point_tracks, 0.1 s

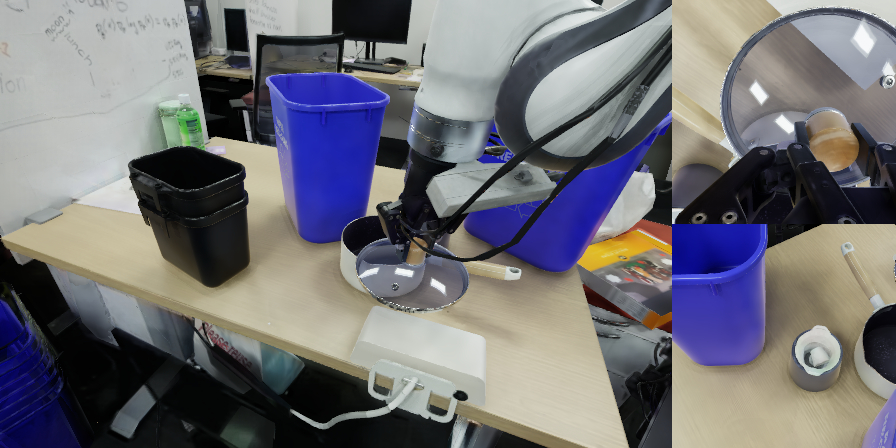R 115 38 518, -7 76 64, -95 16 -28, 37. Camera 459, 3 -84 -54
0: (434.3, 181.2, 0.441)
1: (431.2, 246.9, 0.526)
2: (396.9, 253.7, 0.510)

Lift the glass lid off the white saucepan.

0: (454.8, 204.7, 0.393)
1: (442.5, 273.6, 0.477)
2: (415.0, 279.8, 0.465)
